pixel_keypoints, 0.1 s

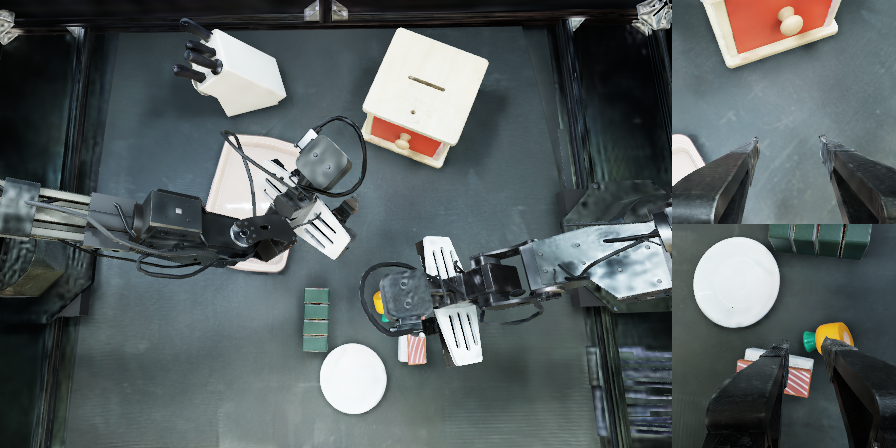R 87 124 586, -53 37 76, -16 -93 34, 19. L 7 -50 628, 56 -35 75, 70 68 -21, 39. Camera 701, 1 -21 -98

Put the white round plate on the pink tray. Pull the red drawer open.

R620697474567710513556677491 L522473532566422530534397518
